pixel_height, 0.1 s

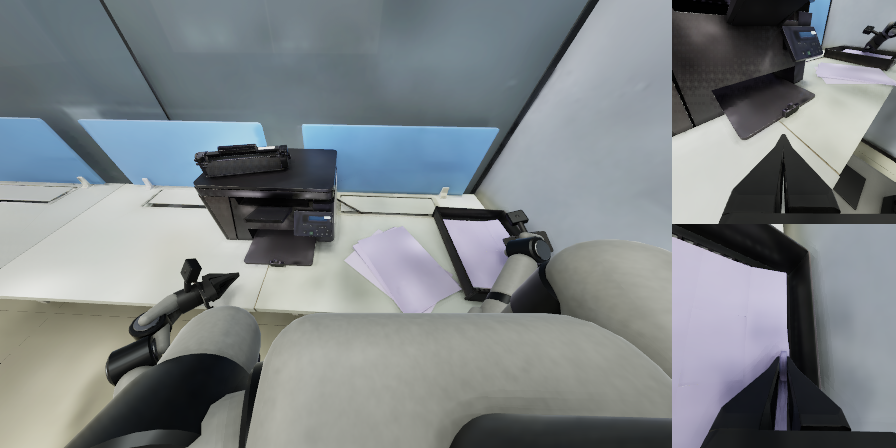R 633 518 411, 45 69 57, 87 -49 -10, 8. L -291 496 275, 67 26 69, 72 -1 -69, 0. Base. Camera 564, 0 71 70, 100 0 0

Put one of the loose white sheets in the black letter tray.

R514246037499500500492 L235276067500500500500
